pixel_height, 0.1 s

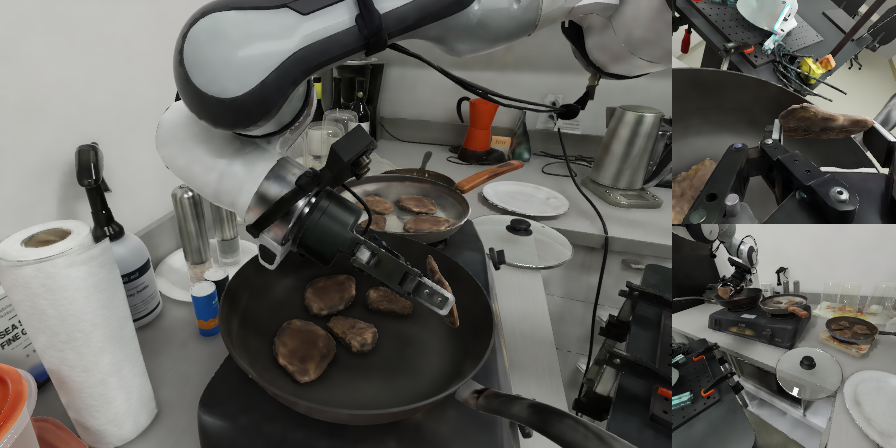R 111 260 320, 85 42 -30, -7 -48 -88, 73. Camera 481, 0 48 88, 100 -1 0

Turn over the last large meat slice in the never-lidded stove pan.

R439310208541527479460
